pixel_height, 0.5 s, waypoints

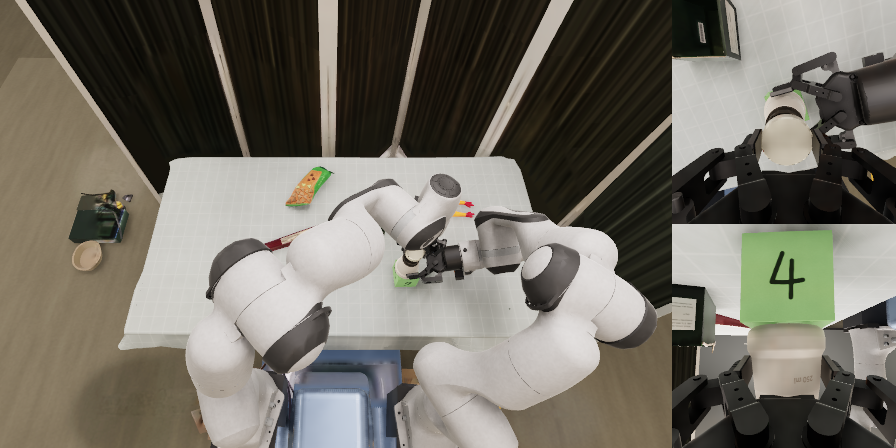R 241 1101 465, -95 31 -3, 3 0 -100, 66. L 240 1000 464, 0 100 0, 96 0 -27, 48. Camera 1209, 1 88 48, 100 -1 0

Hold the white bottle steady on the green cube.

R409264108500500500519 L401231216500467500460
